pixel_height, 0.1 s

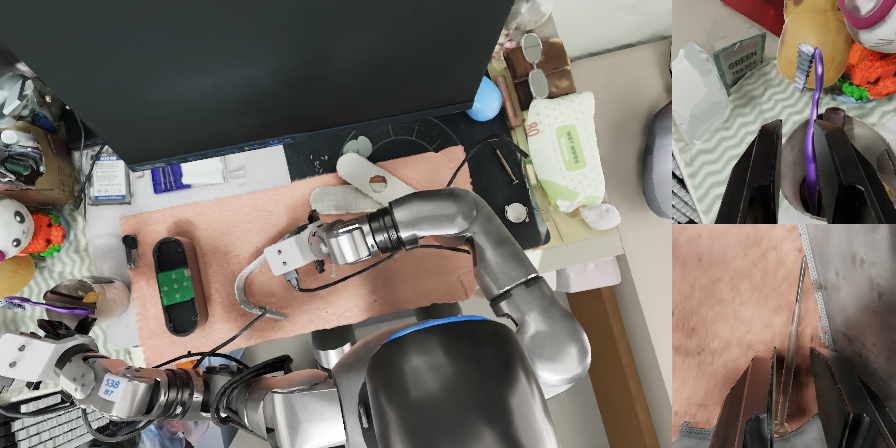R -60 729 26, -34 94 0, -39 -14 91, 18. L -438 575 -107, -83 45 32, 40 10 91, 17. Camera 743, 0 100 8, 100 0 0

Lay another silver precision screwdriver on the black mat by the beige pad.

R307243011500501499482 L039329167500500500501
